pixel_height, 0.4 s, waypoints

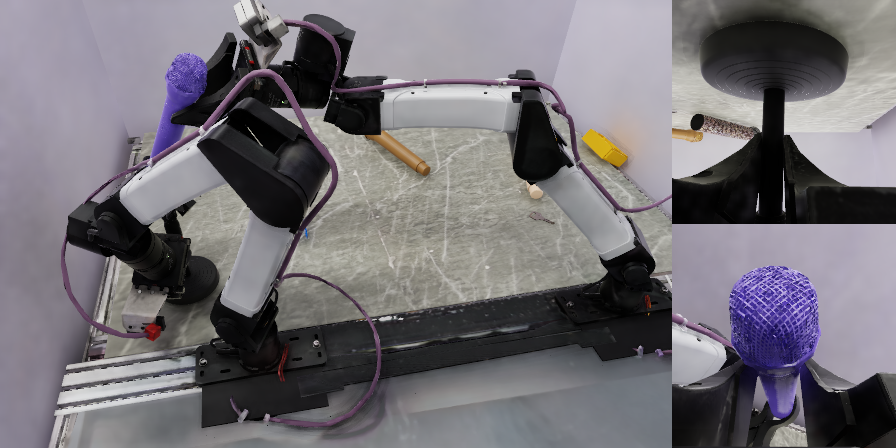R -205 313 606, -88 -24 -41, -31 -36 88, 34. L -272 623 640, 4 88 48, -100 0 7, 17. Camera 687, 0 65 76, 100 1 0

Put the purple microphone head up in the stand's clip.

R174117356507508491466 L184255066503502499483
